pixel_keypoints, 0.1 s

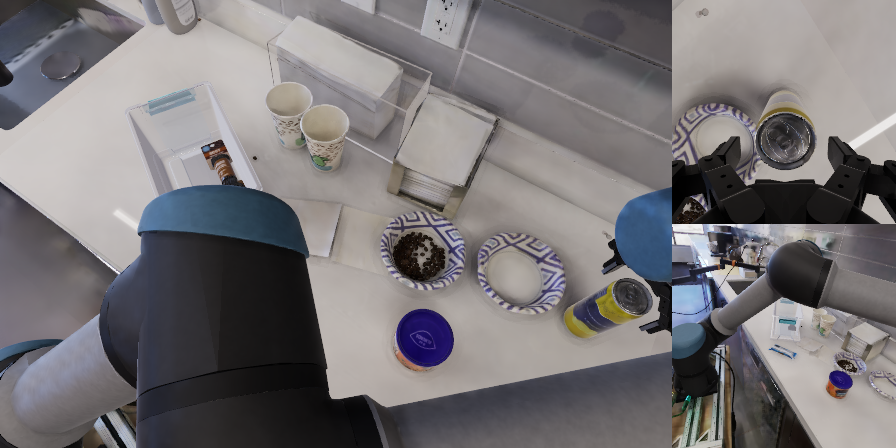R 406 100 595, -1 46 89, 33 84 -43, 78. Camera 725, 0 -45 -89

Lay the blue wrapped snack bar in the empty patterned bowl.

R814540456737547465775642465
